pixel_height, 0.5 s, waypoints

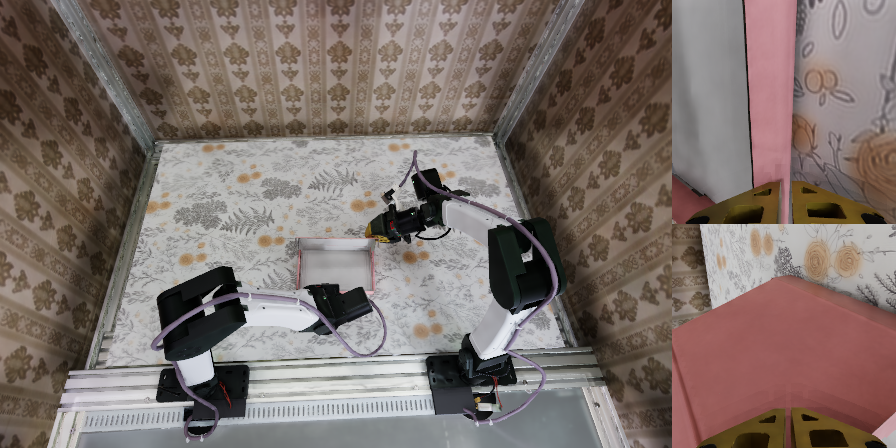R 94 816 465, -85 52 -4, 52 85 4, 0. L -14 912 338, -1 81 59, 4 59 -81, 0. Camera 935, 1 86 52, 100 -1 0

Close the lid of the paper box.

R370246107498502483500 L326295020503500505500
